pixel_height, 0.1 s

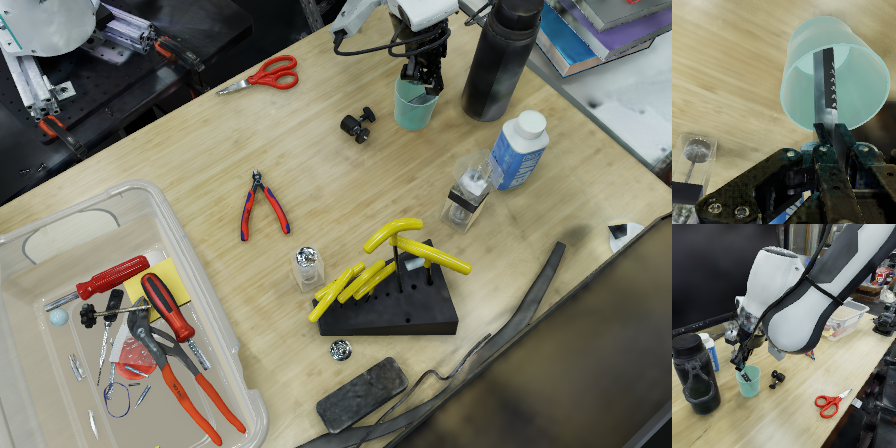R 161 721 609, 31 94 -15, 44 0 90, 10. Camera 823, 1 89 45, 100 -1 0

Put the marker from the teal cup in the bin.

R435080114500500500490
